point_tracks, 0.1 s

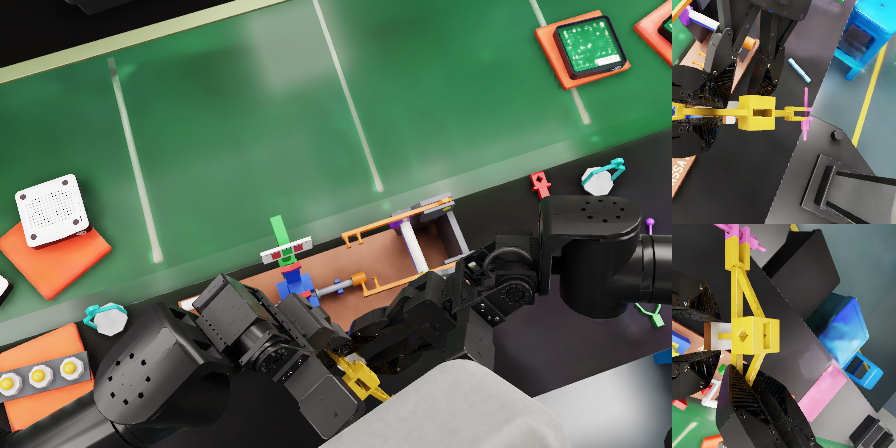R 28 176 935, -69 51 52, -70 -65 -29, 28. L 0 165 897, 36 30 88, -70 72 4, 8. Camera 1142, 0 -29 -96
0: (426.4, 317.8, 0.873)
1: (370.0, 368.6, 0.941)
2: (344.9, 346.9, 0.928)
10: (296.7, 340.1, 0.791)
11: (327.9, 362.8, 0.897)
12: (343.3, 347.1, 0.896)

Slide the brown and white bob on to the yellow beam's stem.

0: (425.3, 316.0, 0.877)
1: (365.5, 363.6, 0.944)
2: (348.0, 348.3, 0.934)
10: (296.8, 340.0, 0.791)
11: (330.1, 360.5, 0.897)
12: (341.2, 349.3, 0.896)
